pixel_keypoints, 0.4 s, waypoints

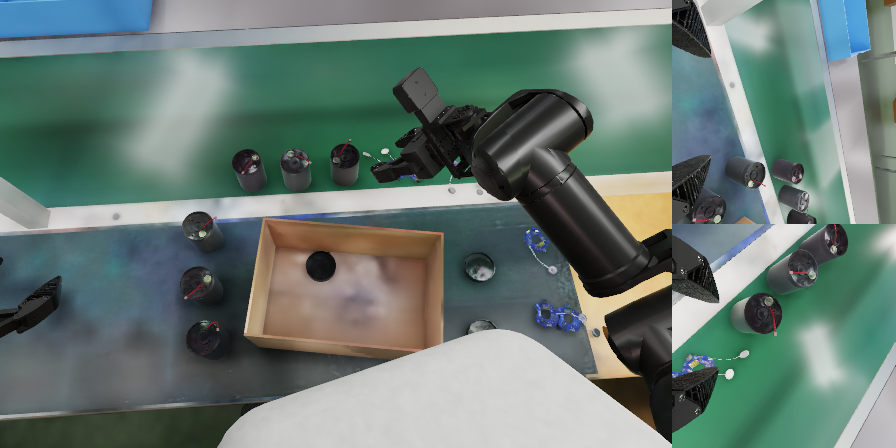R 96 -128 852, -41 -7 91, 67 -69 26, 65. L -448 62 668, 21 -48 85, 96 27 -9, 92. Camera 861, 0 -38 -93

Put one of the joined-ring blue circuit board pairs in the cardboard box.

R578399531536401541573382526
